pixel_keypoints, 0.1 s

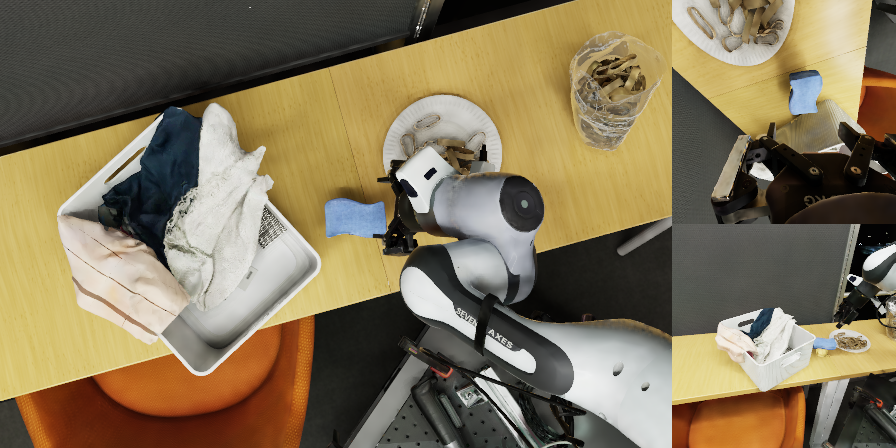R 73 -25 1131, -45 0 89, -8 100 -4, 89. Camera 1315, -1 -6 -100

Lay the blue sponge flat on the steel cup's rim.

R590483500554439503549536500
